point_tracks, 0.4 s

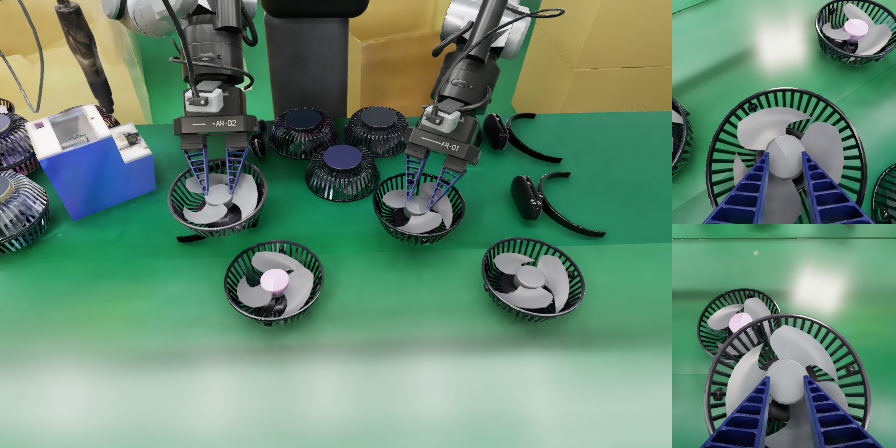R -176 -49 715, 5 100 1, -100 5 -5, 33. L 133 -37 761, -36 93 7, -87 -36 34, 33. Camera 610, 0 -69 -72
0: (214.7, 111.0, 0.714)
1: (236.5, 190.4, 0.716)
2: (200.5, 191.9, 0.713)
10: (448.1, 129.8, 0.752)
11: (404.3, 195.0, 0.770)
12: (435.2, 206.7, 0.752)

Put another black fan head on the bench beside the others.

0: (249.7, 102.4, 0.727)
1: (274.4, 178.6, 0.732)
2: (247.8, 182.2, 0.726)
10: (450.3, 107.4, 0.795)
11: (412.6, 171.1, 0.810)
12: (435.6, 179.0, 0.796)
